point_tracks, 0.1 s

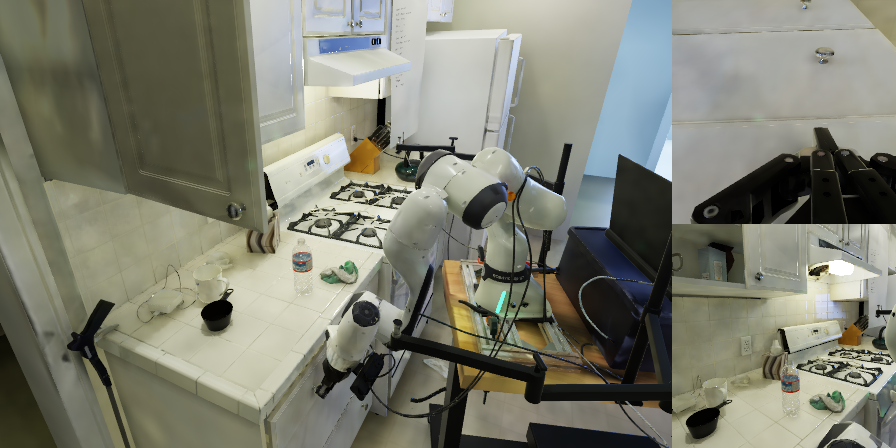R -37 474 1121, -31 78 54, -47 37 -80, 1. Camera 780, 0 -90 -43
0: (336.4, 368.8, 1.056)
1: (324.7, 391.4, 1.129)
2: (321.1, 396.6, 1.112)

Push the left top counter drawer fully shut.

0: (327.7, 366.4, 1.071)
1: (316.2, 388.4, 1.145)
2: (312.8, 393.6, 1.128)
